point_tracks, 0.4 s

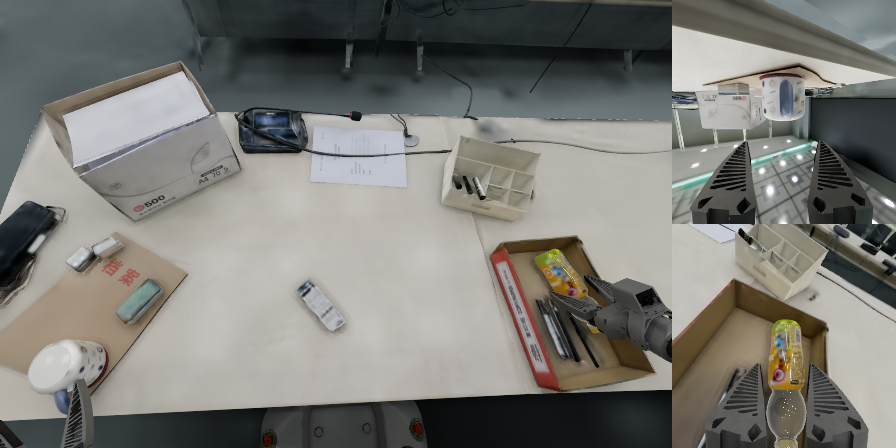R 597 162 743, -2 -21 98, 90 -44 -8, 83. L -521 319 517, -48 -83 28, -87 43 -24, 119. Camera 760, 5 -42 -91
0: (616.9, 311.7, 0.626)
1: (552.3, 296.4, 0.747)
2: (591.5, 279.3, 0.739)
10: (54.5, 478.6, 0.483)
11: (-5.7, 429.0, 0.500)
12: (82.3, 383.4, 0.533)

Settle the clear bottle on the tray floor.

0: (612.2, 305.8, 0.636)
1: (549.1, 291.1, 0.758)
2: (588.1, 274.2, 0.749)
10: (54.6, 478.5, 0.483)
11: (-6.2, 429.3, 0.499)
12: (82.8, 383.2, 0.534)
